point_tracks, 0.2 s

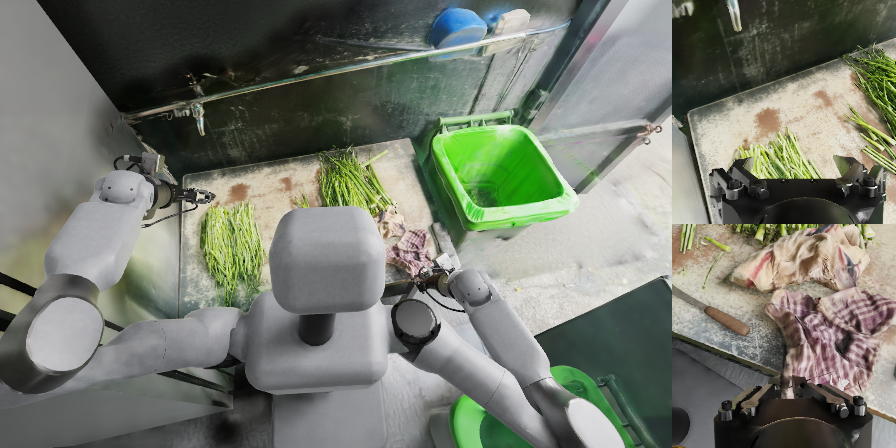R 257 181 1135, -30 7 95, 82 -50 29, 12. L -393 -88 981, 13 -9 99, 98 17 -12, 88. Camera 1149, 0 -49 -87
0: (433.0, 281.1, 1.021)
1: (409.0, 280.6, 1.131)
2: (416.1, 275.5, 1.140)
10: (175.8, 193.9, 0.863)
11: (218.0, 196.7, 0.975)
12: (183.4, 190.7, 0.987)

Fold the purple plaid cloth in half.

0: (447.1, 278.0, 0.972)
1: (420.9, 278.2, 1.081)
2: (425.0, 274.2, 1.088)
